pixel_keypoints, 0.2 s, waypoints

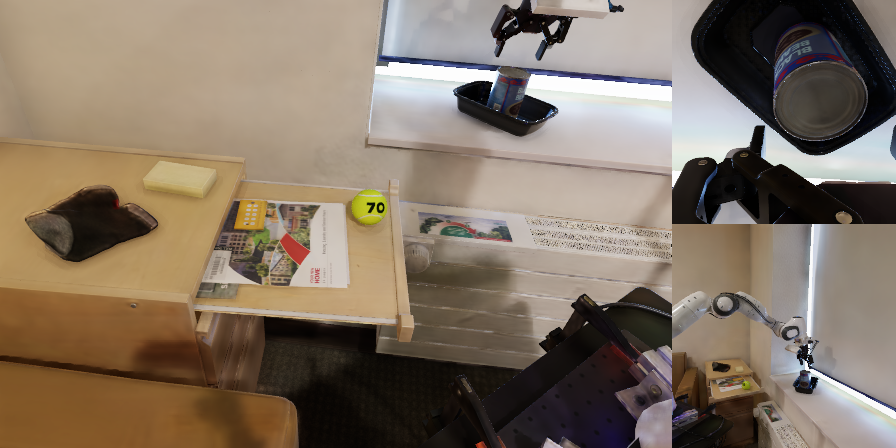R 395 -364 967, -8 58 81, -100 -6 -6, 86. Camera 458, 7 -77 -64

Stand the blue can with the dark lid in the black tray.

R716148452716238453664232453
